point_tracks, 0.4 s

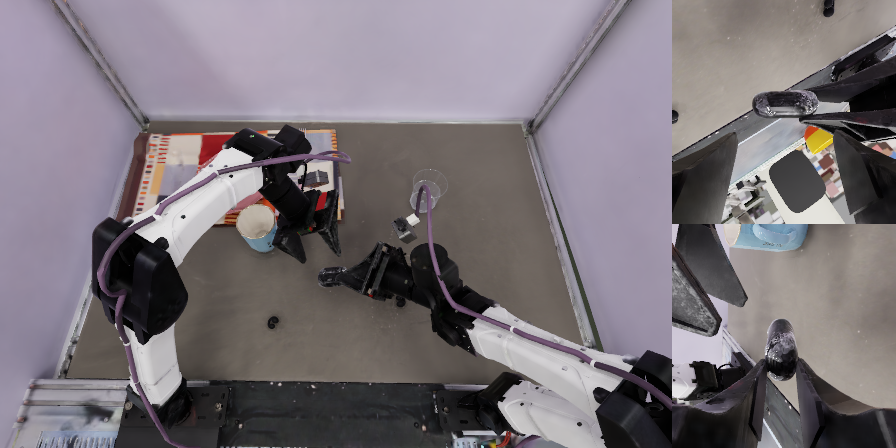R 21 105 695, -77 -26 59, 53 27 81, 25. L -33 53 690, 51 61 61, 84 -21 -50, 81. Camera 801, 0 -45 -89
0: (399.5, 300.4, 0.625)
1: (340.5, 275.3, 0.677)
2: (352.0, 278.7, 0.713)
10: (282.2, 213.0, 0.617)
11: (341.1, 246.5, 0.665)
12: (299.0, 255.5, 0.715)

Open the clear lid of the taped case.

0: (398.2, 301.4, 0.623)
1: (341.4, 277.3, 0.683)
2: (349.1, 279.7, 0.707)
10: (287.5, 219.0, 0.628)
11: (345.4, 251.4, 0.675)
12: (303.3, 260.2, 0.726)
